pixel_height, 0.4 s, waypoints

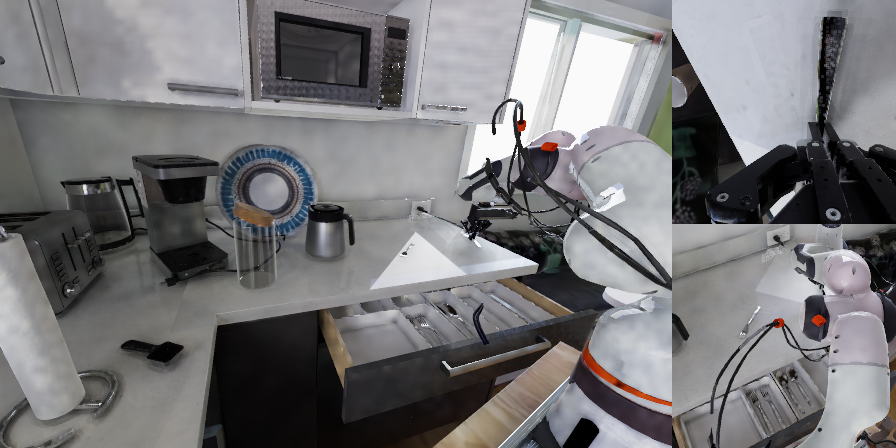R 625 418 1119, 5 98 21, -100 6 -3, 8. Camera 437, 1 32 95, 100 -4 0

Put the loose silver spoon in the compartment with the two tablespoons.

R476224091492488502492
